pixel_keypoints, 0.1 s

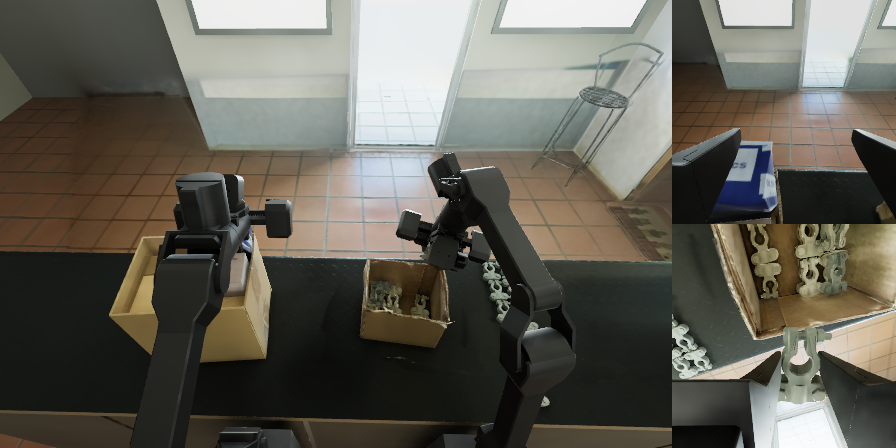R 219 59 726, -3 50 86, -94 -30 14, 24. L -167 -38 599, 1 -43 90, 100 0 -1, 86. Camera 797, -1 -68 -74

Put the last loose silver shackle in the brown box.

R608509416594550436579541431 L391513501
